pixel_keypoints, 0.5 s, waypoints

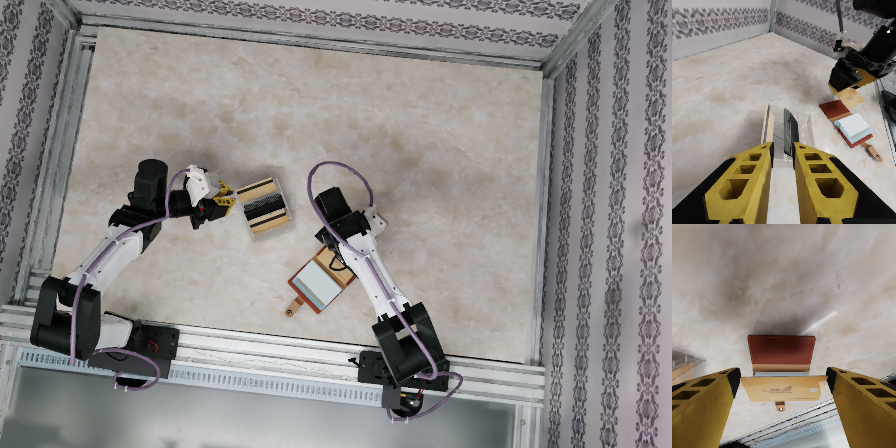R 25 63 1389, 1 20 98, 73 67 -14, 84. L -229 -57 1358, 86 -14 49, 35 86 -37, 18. Camera 1451, 0 -18 -98

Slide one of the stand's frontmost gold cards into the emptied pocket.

R512528500495520499528564500 L338504490394501496391486491
